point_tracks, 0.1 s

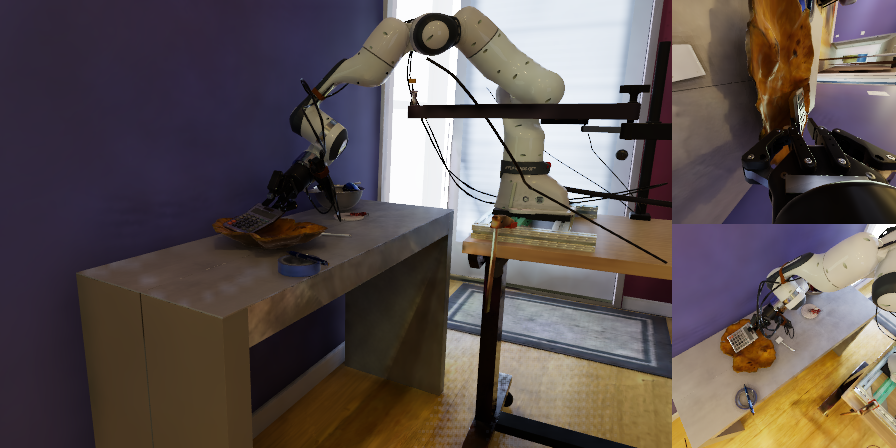R -188 -47 1358, -53 64 -55, -31 -75 -58, 27. Camera 336, 1 -98 -22
0: (294.0, 181.8, 1.424)
1: (272.3, 213.6, 1.371)
2: (265.9, 200.7, 1.344)

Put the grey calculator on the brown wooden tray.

0: (292.5, 178.8, 1.416)
1: (272.9, 213.2, 1.372)
2: (265.4, 201.2, 1.342)
